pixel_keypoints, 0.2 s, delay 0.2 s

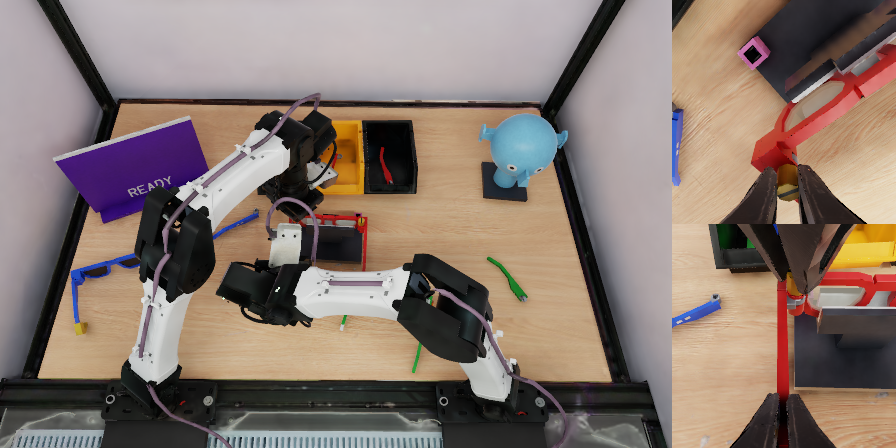R -94 60 954, 1 -41 91, 100 2 0, 5. L -81 -18 979, -1 50 87, 74 59 -33, 12. Camera 964, 1 -50 -87

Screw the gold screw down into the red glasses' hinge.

R446594500447546500457546500 L455437501458496500460480502
